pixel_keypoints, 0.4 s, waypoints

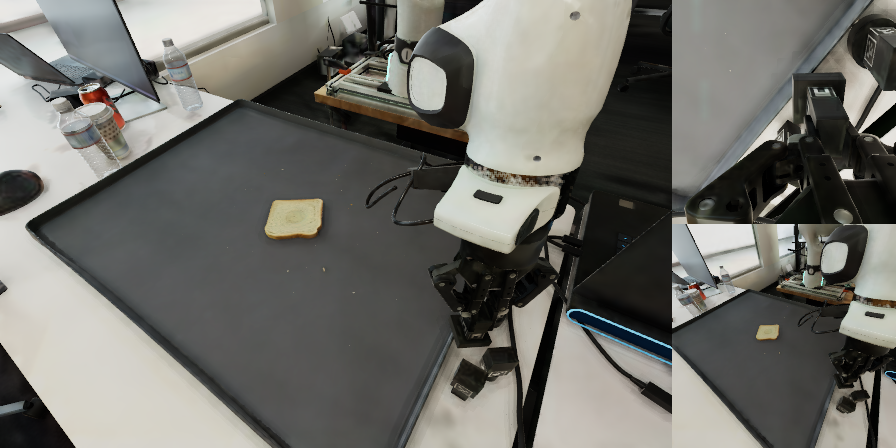R 177 118 403, 7 82 57, 100 -7 -3, 20. Camera 463, -6 -68 -73

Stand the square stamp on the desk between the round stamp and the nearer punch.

R679539493648652493664651495
